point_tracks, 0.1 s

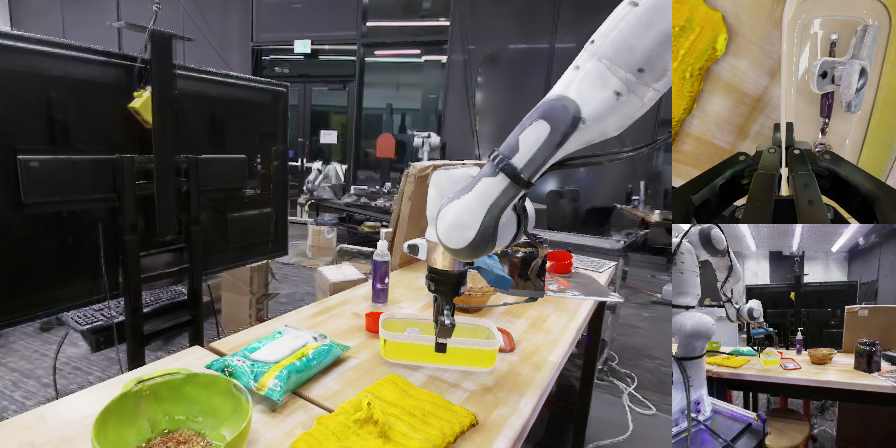R 202 234 806, -2 97 26, 13 -25 96, 4. Camera 420, 3 -98 -18
0: (445.7, 287.4, 0.775)
1: (440.8, 348.0, 0.795)
2: (439.5, 341.6, 0.817)

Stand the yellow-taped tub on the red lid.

0: (444.8, 286.6, 0.777)
1: (440.0, 346.6, 0.798)
2: (438.9, 341.2, 0.817)
